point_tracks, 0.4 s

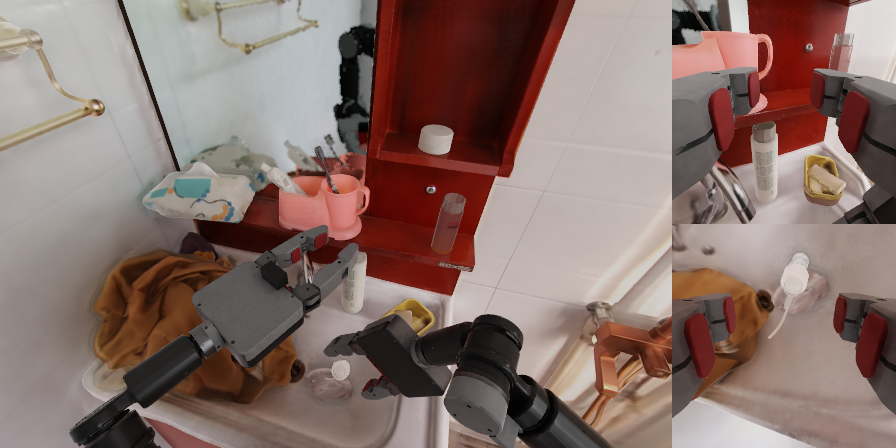R 31 333 734, -42 46 78, 66 74 -9, 106. L 5 37 615, 68 -46 57, 73 46 -50, 61. Base. Camera 475, 0 -78 -63
0: (376.6, 362.6, 0.640)
1: (331.6, 347.6, 0.740)
2: (368.1, 390.6, 0.729)
10: (291.0, 278.3, 0.546)
11: (354.6, 254.0, 0.594)
12: (323.4, 233.4, 0.635)
base: (0.000, 0.000, 0.000)

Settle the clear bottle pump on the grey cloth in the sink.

0: (376.6, 362.5, 0.640)
1: (331.5, 347.5, 0.740)
2: (367.9, 390.5, 0.729)
10: (290.3, 278.8, 0.548)
11: (354.3, 255.2, 0.596)
12: (321.6, 233.7, 0.639)
